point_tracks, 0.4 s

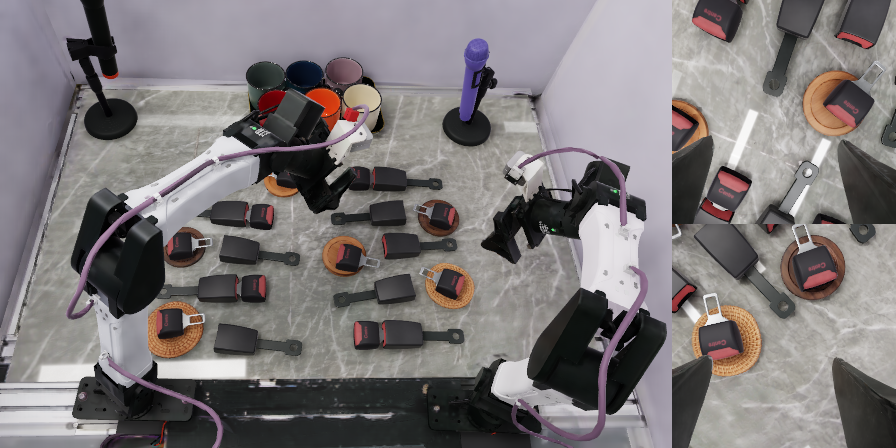R 298 2 930, -63 -12 76, 62 -66 42, 88. L -18 -76 950, 56 13 82, 42 80 -42, 88. Camera 963, 6 -49 -87
0: (564.5, 233.7, 0.839)
1: (485.1, 245.4, 0.908)
2: (514.4, 205.8, 0.953)
10: (284.3, 168.9, 0.852)
11: (338.5, 206.2, 0.927)
12: (314.2, 161.3, 0.973)

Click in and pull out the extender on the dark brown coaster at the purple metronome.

done
